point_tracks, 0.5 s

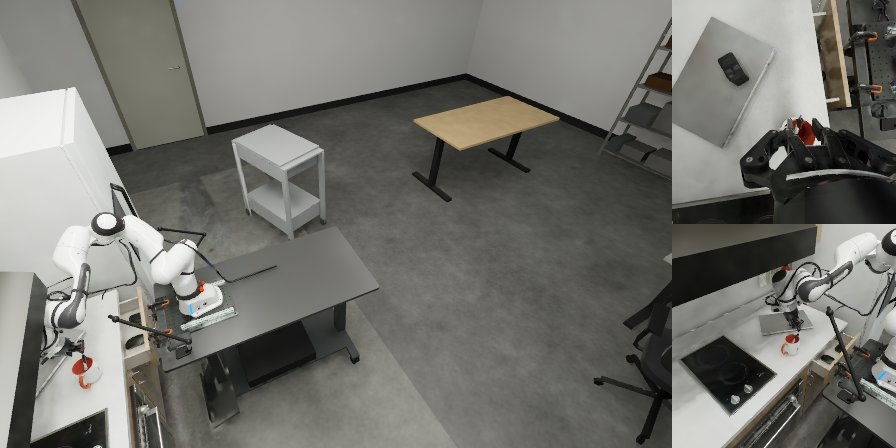R -1126 554 1537, -10 50 86, 94 -24 25, 35. Camera 1584, 0 -76 -65
0: (60.2, 346.2, 1.434)
1: (68.7, 354.2, 1.530)
2: (83.1, 349.9, 1.544)

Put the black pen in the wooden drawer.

0: (62.0, 348.7, 1.428)
1: (69.7, 356.5, 1.523)
2: (84.2, 352.3, 1.538)
